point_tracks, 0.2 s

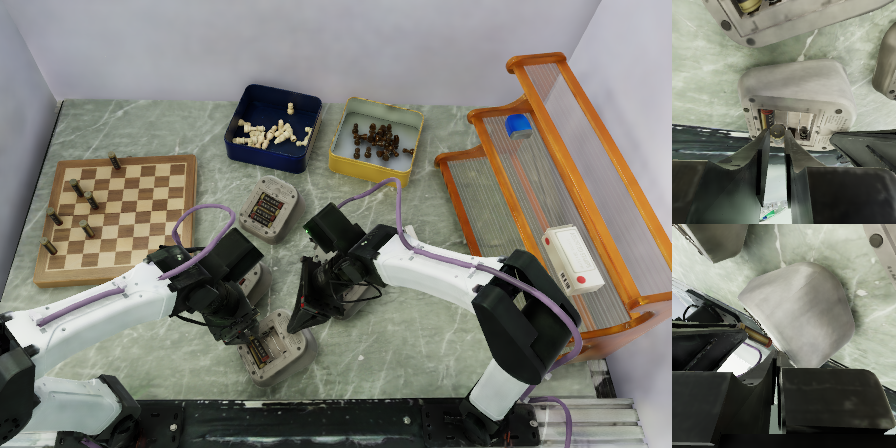R -73 173 927, -61 50 61, 79 39 47, 0. L -147 190 918, 17 39 91, 84 -53 7, 13. Camera 968, 5 -51 -86
0: (336.3, 294.5, 0.854)
1: (289.0, 321.9, 0.922)
2: (298.6, 325.5, 0.931)
10: (225.0, 318.8, 0.810)
11: (258.6, 329.2, 0.919)
12: (242.0, 339.9, 0.917)

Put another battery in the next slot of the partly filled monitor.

0: (346.2, 300.2, 0.868)
1: (301.6, 327.6, 0.939)
2: (311.2, 330.9, 0.948)
10: (229.7, 317.5, 0.821)
11: (257.8, 330.6, 0.930)
12: (248.0, 336.9, 0.928)
